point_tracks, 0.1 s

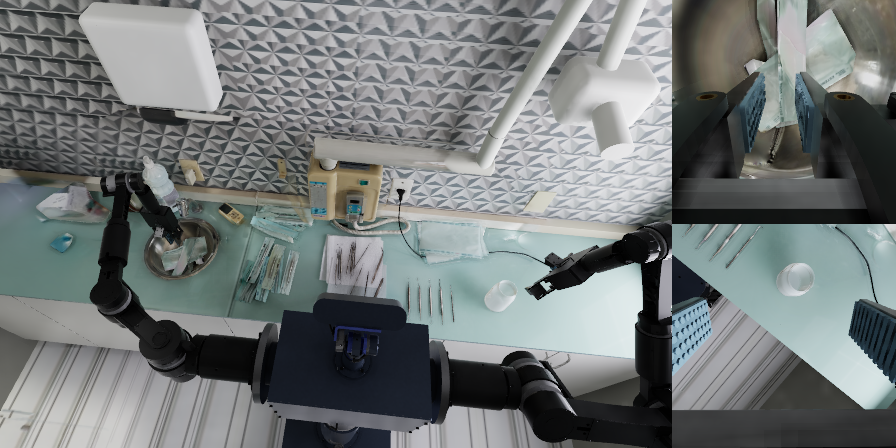R 547 152 994, 1 32 95, 81 -56 18, 84. L -618 64 1426, -3 56 83, -99 -16 7, 21. Camera 1298, 2 -56 -83
0: (566.7, 271.9, 0.880)
1: (526.9, 292.4, 0.985)
2: (554.6, 269.3, 1.004)
10: (163.5, 223.3, 1.327)
11: (169.6, 239.9, 1.428)
12: (179.8, 241.6, 1.425)

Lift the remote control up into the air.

0: (566.8, 271.9, 0.880)
1: (527.0, 292.4, 0.985)
2: (554.6, 269.3, 1.003)
10: (163.5, 223.3, 1.327)
11: (168.9, 239.8, 1.428)
12: (180.5, 241.7, 1.425)
